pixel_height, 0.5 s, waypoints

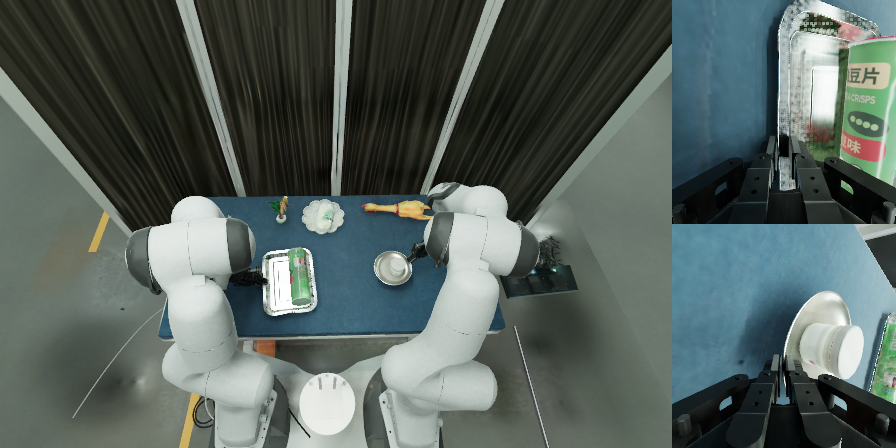R 302 1125 620, -60 76 -27, -69 -65 -31, 5. L -246 1157 538, 61 79 9, 78 -61 11, 11. Camera 1185, 2 82 57, 100 -2 0

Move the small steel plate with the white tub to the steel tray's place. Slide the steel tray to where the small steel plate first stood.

R413258069500500499496 L261282028500500500489
